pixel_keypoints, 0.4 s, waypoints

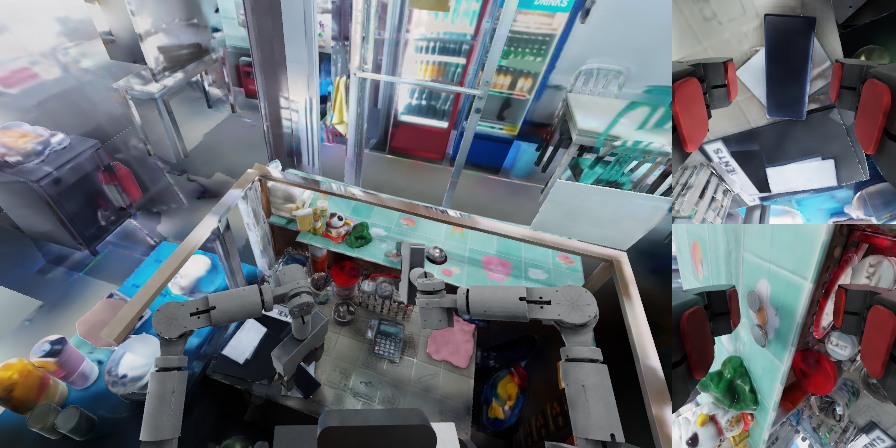R 234 146 1236, 3 2 100, -7 100 -2, 106. L -112 479 1122, -7 65 75, -70 51 -51, 106. Camera 1241, 1 -70 -71

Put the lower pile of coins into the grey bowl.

R569565499564536499563584499 L466686474452727477481686477
